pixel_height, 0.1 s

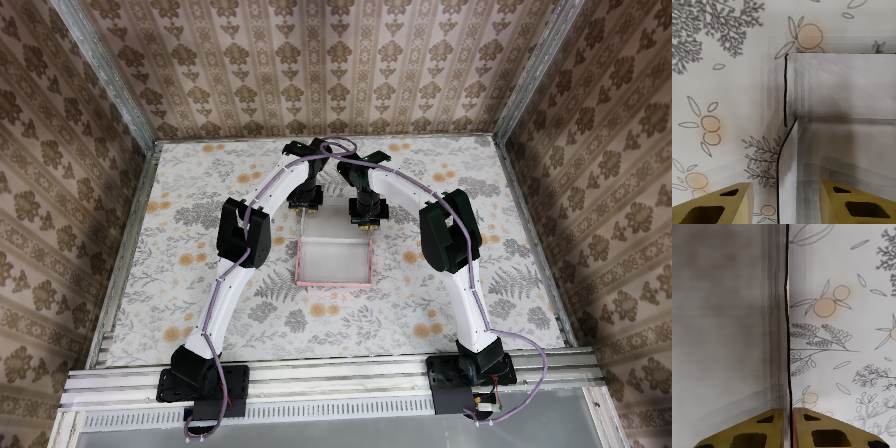R 102 887 534, 9 100 0, 100 -9 -1, 2. L -82 906 602, -9 99 8, 100 9 -1, 25. Camera 935, 1 86 52, 100 -1 0

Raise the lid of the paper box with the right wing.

R369225048500500500498 L305208029500500501499
